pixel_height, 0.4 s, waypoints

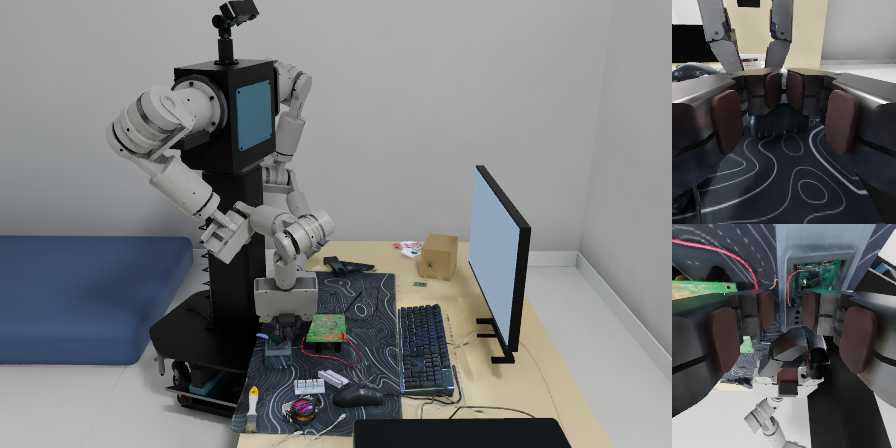R -135 908 1581, -5 83 56, -100 -3 -5, 40. L -171 904 1639, -11 8 -99, -99 3 11, 20. Camera 962, 0 34 94, 100 0 0

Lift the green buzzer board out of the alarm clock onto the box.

R287336055501500500499 L277325055502500500501
